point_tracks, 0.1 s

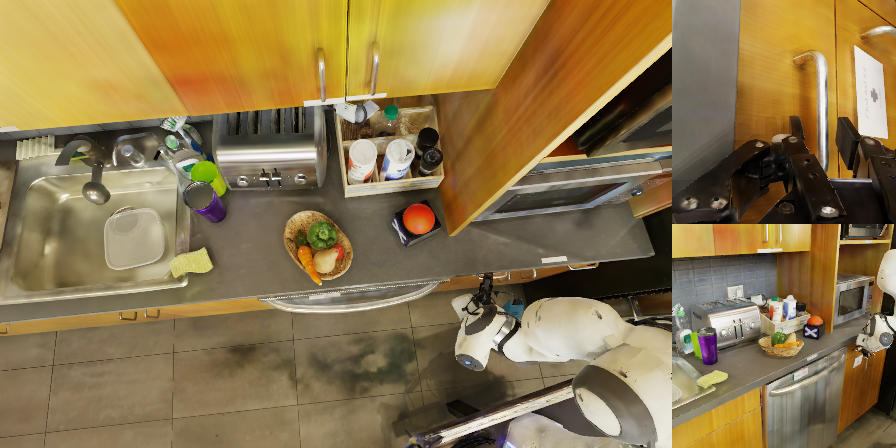R 491 173 1192, 43 -54 72, 6 82 58, 30. Camera 1095, -1 -29 -96
0: (482.4, 303.4, 1.106)
1: (489.2, 271.8, 1.178)
2: (486.5, 283.2, 1.207)

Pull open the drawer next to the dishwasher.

0: (482.8, 303.5, 1.105)
1: (489.5, 272.2, 1.178)
2: (486.9, 282.8, 1.205)
